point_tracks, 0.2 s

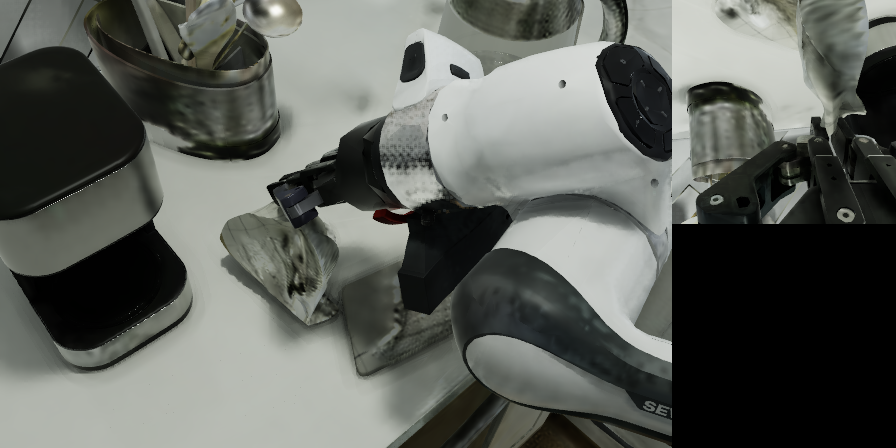R -45 -32 671, -63 10 77, -63 50 -59, 9. Camera 661, 0 -61 -79
0: (375.1, 168.0, 0.578)
1: (297.4, 181.6, 0.679)
2: (276.4, 196.4, 0.662)

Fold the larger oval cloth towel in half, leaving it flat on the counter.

0: (377.6, 168.3, 0.580)
1: (296.7, 184.5, 0.678)
2: (282.0, 194.8, 0.666)
